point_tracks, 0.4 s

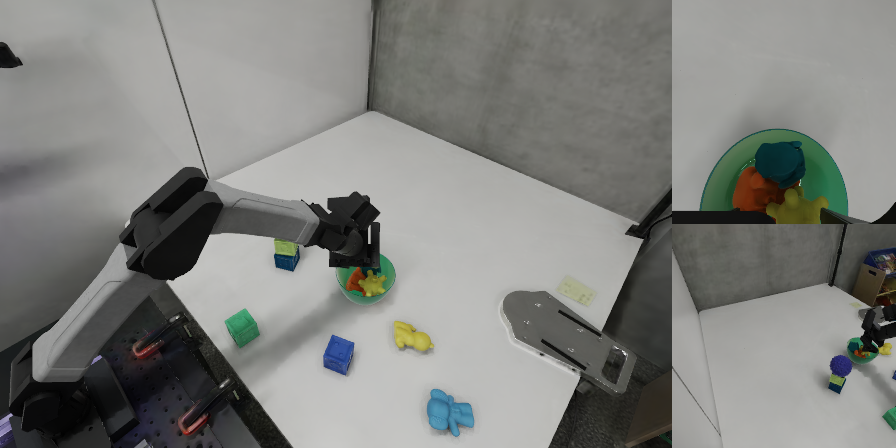R 62 101 804, 34 18 92, 94 -4 -34, 67. Camera 741, 1 -73 -69
0: (346.0, 262.4, 0.693)
1: (344.3, 265.8, 0.819)
2: (379.2, 265.8, 0.789)

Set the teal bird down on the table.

0: (350.3, 256.8, 0.735)
1: (348.0, 261.5, 0.860)
2: (381.5, 261.8, 0.830)
